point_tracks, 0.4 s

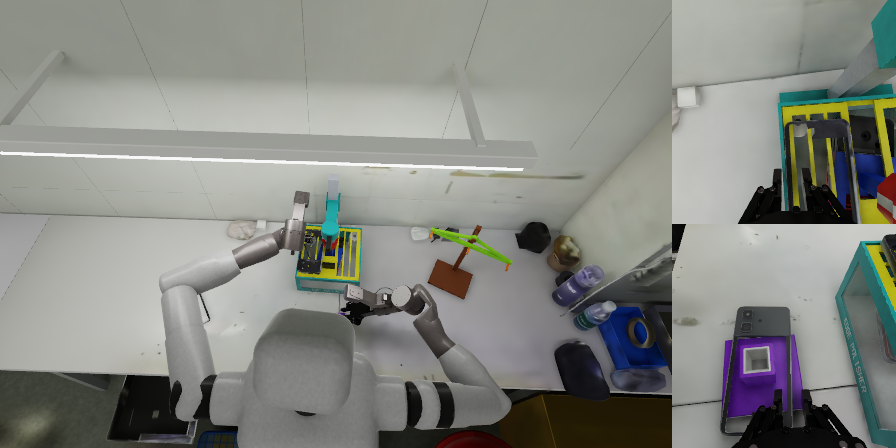R 26 302 1226, -72 32 62, 12 -81 57, 20. L -119 51 1282, 4 8 100, 99 12 -5, 20. Camera 1235, 1 -57 -82
0: (371.7, 307.4, 1.152)
1: (343.2, 319.5, 1.214)
2: (344.5, 308.3, 1.237)
10: (297.4, 237.2, 1.163)
11: (307.9, 239.2, 1.281)
12: (296.6, 237.8, 1.283)

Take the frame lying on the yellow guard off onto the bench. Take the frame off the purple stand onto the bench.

0: (372.0, 310.0, 1.164)
1: (343.5, 321.3, 1.227)
2: (344.8, 310.4, 1.248)
10: (296.4, 238.6, 1.177)
11: (305.9, 241.3, 1.296)
12: (297.3, 240.5, 1.297)
